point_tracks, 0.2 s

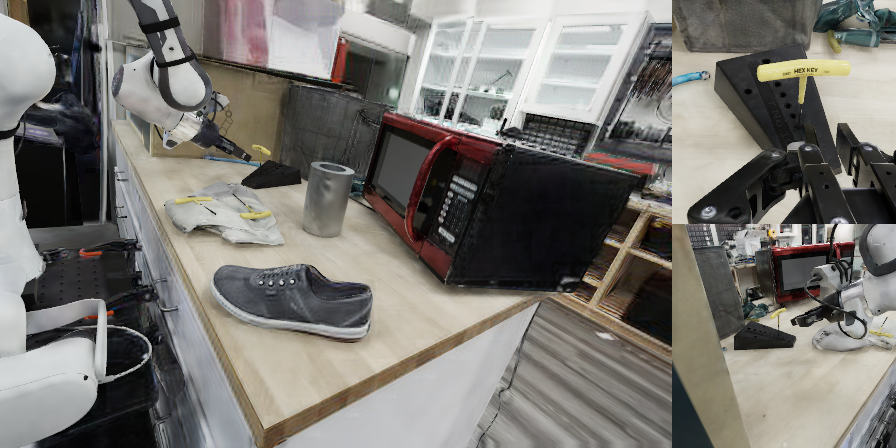R -264 -196 938, 54 27 79, 68 41 -61, 22. Camera 311, 19 -91 -37
0: (208.9, 135.8, 0.843)
1: (240.7, 154.1, 0.951)
2: (248.1, 158.1, 0.926)

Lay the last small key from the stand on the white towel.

0: (209.6, 141.5, 0.859)
1: (240.6, 158.0, 0.968)
2: (248.3, 161.9, 0.943)
